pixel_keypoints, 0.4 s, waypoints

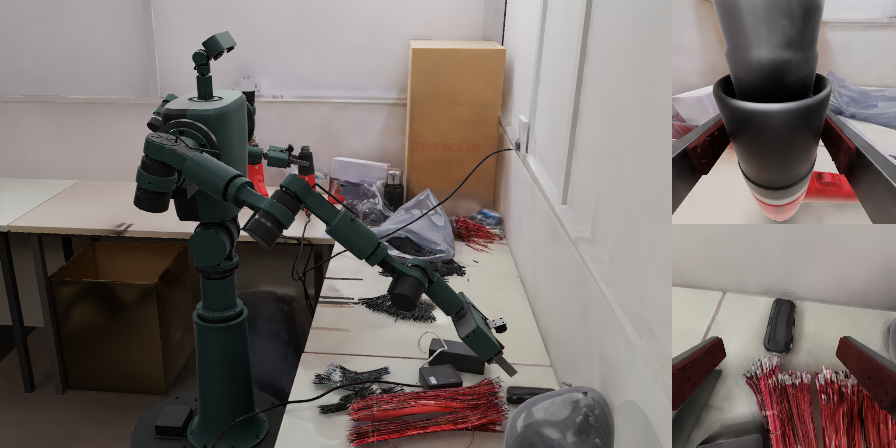R 350 279 1408, 68 68 28, 3 35 -94, 86. L -115 -237 2546, 98 14 13, 7 35 -94, 58. Camera 847, 0 -94 -34

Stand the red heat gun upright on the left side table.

R631644501659679502674721498 L439401501470411508470407493
